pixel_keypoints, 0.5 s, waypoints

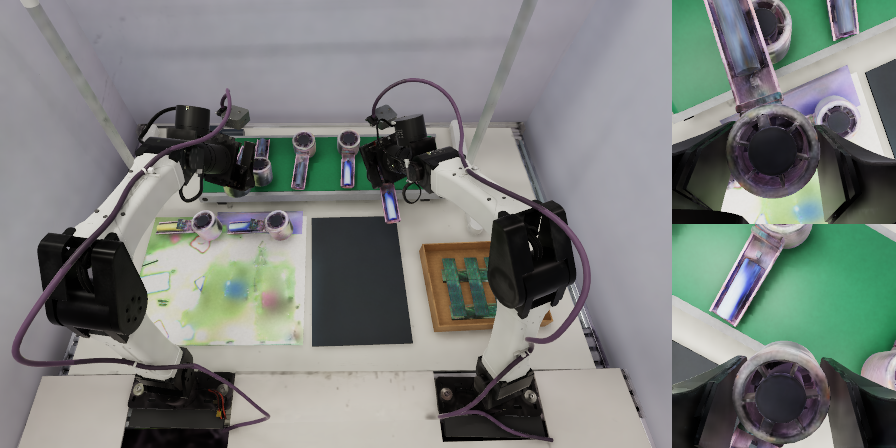R 109 -131 927, -35 -23 91, 87 -45 22, 59. L -217 -105 864, 31 -11 95, 92 29 -26, 59. Camera 851, 2 -52 -86

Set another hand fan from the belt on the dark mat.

R571472479539454485554445474 L393463447430457462414450448
